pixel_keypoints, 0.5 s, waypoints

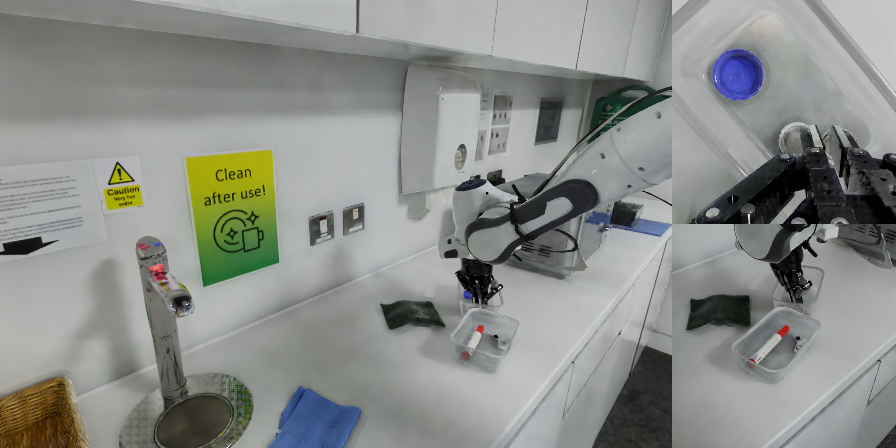R 377 210 974, 23 88 43, 55 25 -80, 13. Camera 523, -1 -95 -30

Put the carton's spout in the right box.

R643524479642581476649586482
